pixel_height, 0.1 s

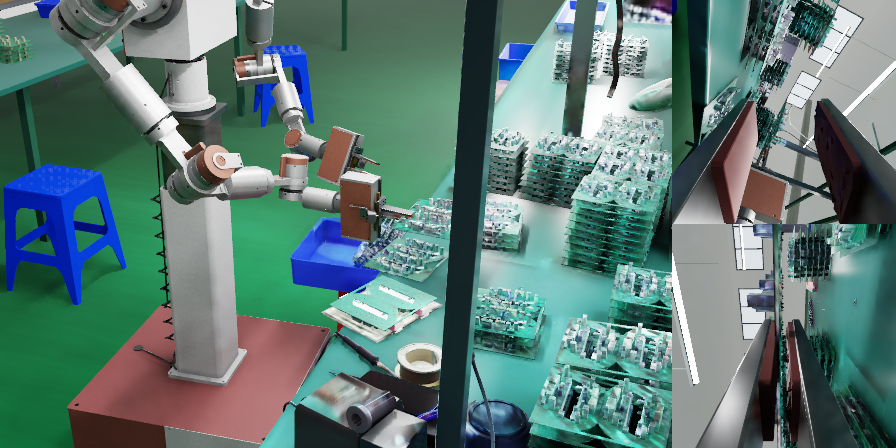R 161 774 1729, 90 -1 -43, 1 100 1, 4. L 97 809 2114, 73 5 -68, 32 -91 27, 28. Base. Camera 918, 0 42 91, 100 0 0

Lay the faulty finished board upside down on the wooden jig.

R407216144500500500496 L372169109500500500501 B498509511
